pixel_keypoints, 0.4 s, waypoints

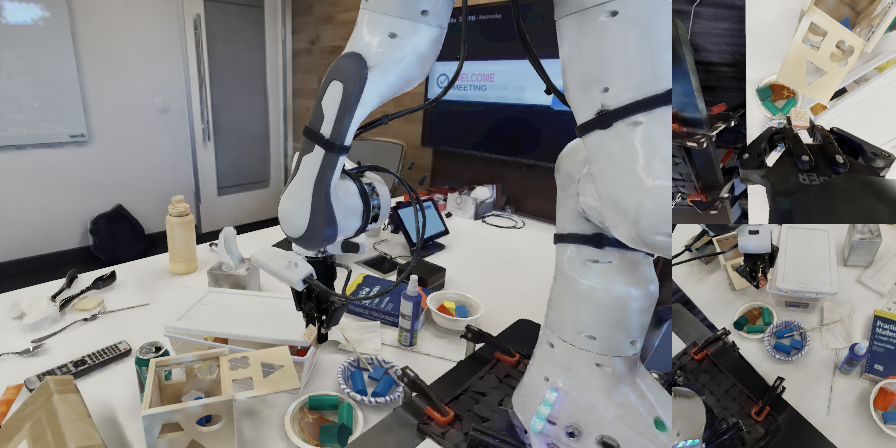R -36 204 766, -2 96 29, -67 -23 71, 30. Camera 632, 3 -94 -33

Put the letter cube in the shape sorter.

R434576481447670485440665458
